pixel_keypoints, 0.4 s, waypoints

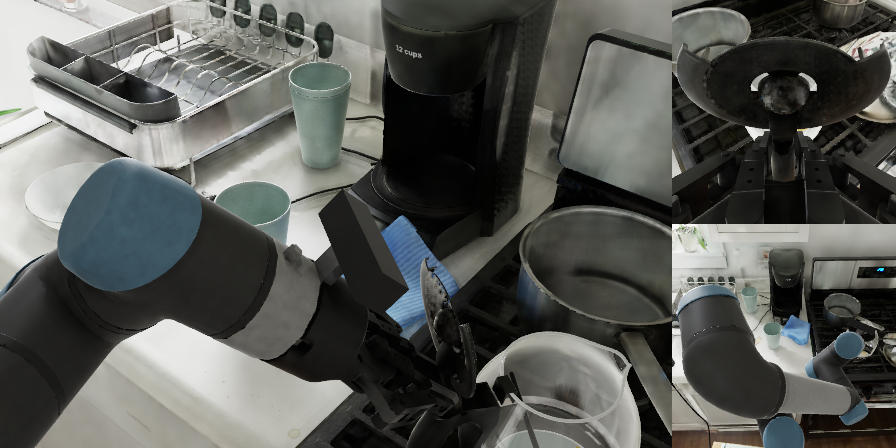R 71 123 635, 69 44 57, 26 59 -76, 20. Camera 684, 0 -79 -61

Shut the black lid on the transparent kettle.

R597542483610696485619724509
